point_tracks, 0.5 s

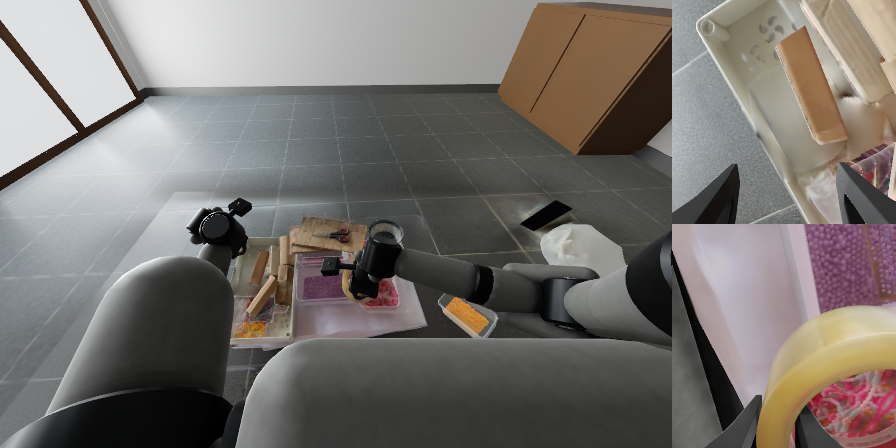R 61 188 630, -13 72 68, 17 -66 73, 17. L -280 64 653, 4 39 92, 90 40 -20, 49. Base. Camera 894, -1 -69 -72
0: (368.7, 267.3, 0.549)
1: (357.9, 299.9, 0.617)
2: (359.3, 288.0, 0.644)
10: (213.1, 231.5, 0.542)
11: (245.6, 252.3, 0.646)
12: (225.5, 242.0, 0.660)
base: (0.000, 0.000, 0.000)

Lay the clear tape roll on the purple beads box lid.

0: (324.7, 259.3, 0.565)
1: (322.2, 288.8, 0.641)
2: (323.6, 282.5, 0.656)
10: (213.2, 231.6, 0.542)
11: (245.7, 252.4, 0.646)
12: (225.4, 241.9, 0.660)
